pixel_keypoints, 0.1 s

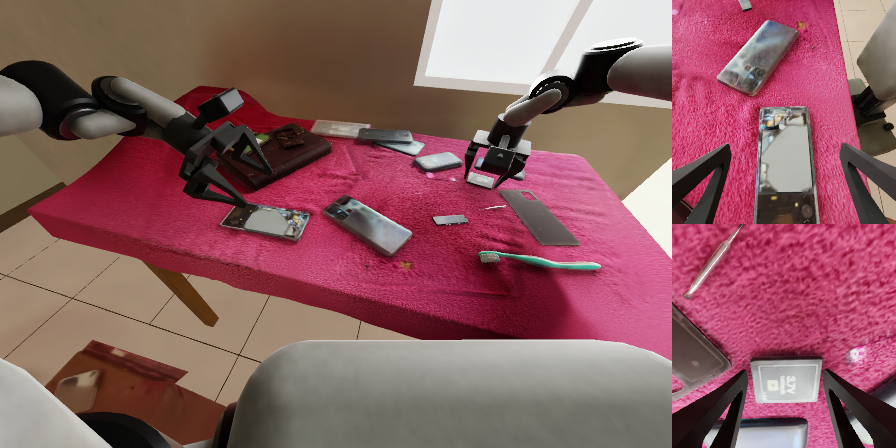R 336 -105 546, -1 69 72, -85 -38 35, 62. L -138 -67 398, 74 58 33, -24 70 -68, 89. Base. Camera 329, 1 -70 -72

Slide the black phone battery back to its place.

R678342469670433469627415476 L351366500401474496433414504 B500500500
